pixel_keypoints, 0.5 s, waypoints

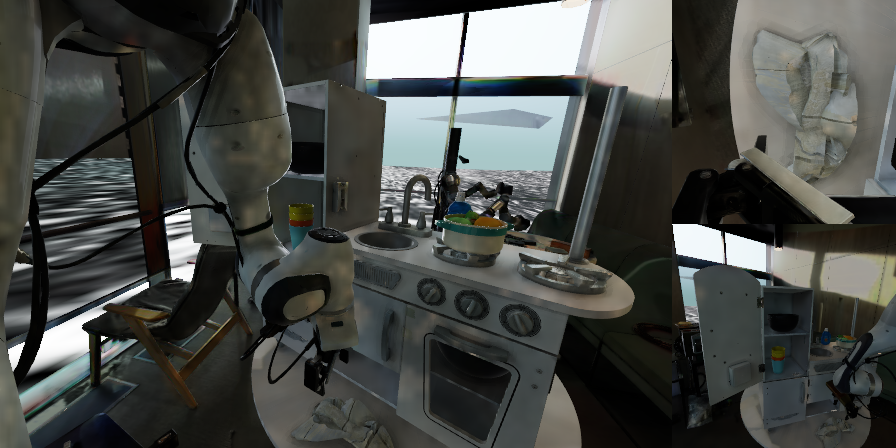R -7 331 592, 2 92 39, 56 -33 76, 89. Camera 660, 3 -97 -24

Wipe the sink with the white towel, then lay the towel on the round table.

done
